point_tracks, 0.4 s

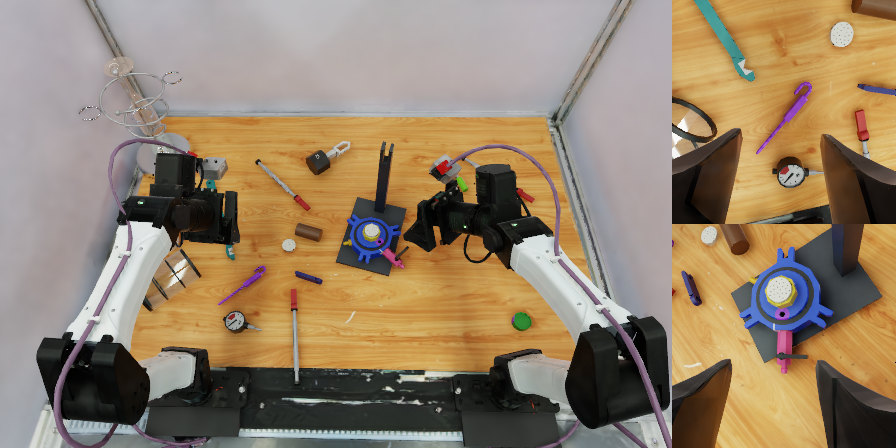R 169 5 918, -68 -15 71, 68 -47 56, 62. L -229 18 911, 23 -2 97, 97 8 -23, 55. Camera 962, -2 -50 -86
0: (471.8, 236.0, 0.832)
1: (406.8, 236.0, 0.895)
2: (430.3, 217.0, 0.941)
10: (191.0, 235.6, 0.795)
11: (240.1, 234.7, 0.903)
12: (206.4, 231.6, 0.920)

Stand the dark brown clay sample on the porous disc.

0: (504.3, 255.9, 0.763)
1: (446.6, 253.3, 0.867)
2: (483.1, 241.6, 0.888)
10: (217.1, 216.5, 0.834)
11: (265.9, 221.9, 0.934)
12: (237.3, 237.9, 0.951)
